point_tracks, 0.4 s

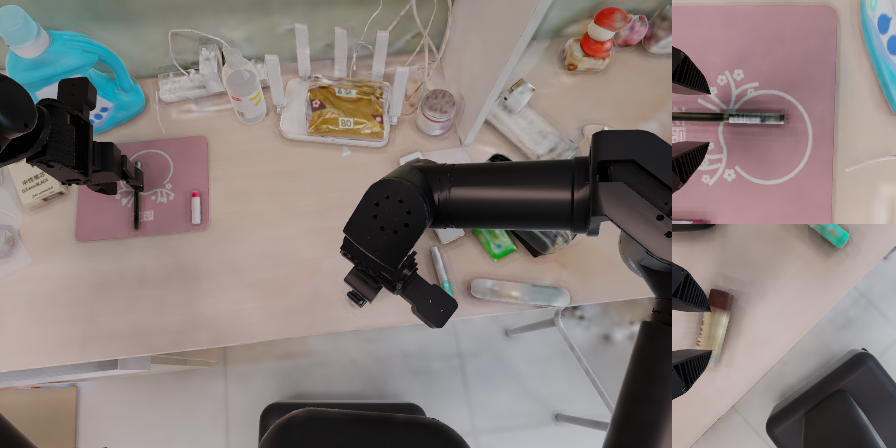R 58 113 804, 1 32 95, -62 74 -25, 32. L -404 -72 860, -1 24 97, 99 -11 3, 40. Camera 849, -1 -32 -95
0: (373.3, 272.7, 0.690)
1: (377.0, 276.2, 0.810)
2: (359.6, 298.5, 0.797)
10: (93.1, 163.5, 0.744)
11: (141.3, 184.9, 0.861)
12: (109.9, 188.3, 0.859)

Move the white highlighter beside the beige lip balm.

0: (424.5, 249.9, 0.703)
1: (425.9, 261.2, 0.820)
2: (401.2, 274.5, 0.813)
10: (93.3, 163.4, 0.744)
11: (141.6, 184.8, 0.861)
12: (109.9, 188.3, 0.859)
